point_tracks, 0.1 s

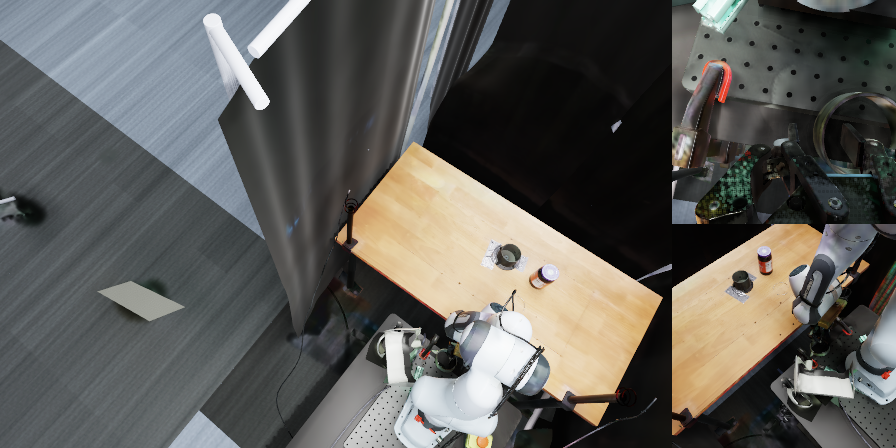R 453 529 1785, -25 73 63, -87 -46 18, 42. Camera 1870, 0 -38 -93
0: (470.5, 346.6, 1.709)
1: (464.2, 369.1, 1.780)
2: (449.2, 360.7, 1.791)

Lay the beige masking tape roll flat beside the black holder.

0: (470.3, 346.9, 1.709)
1: (459.1, 366.6, 1.783)
2: (453.9, 363.6, 1.787)
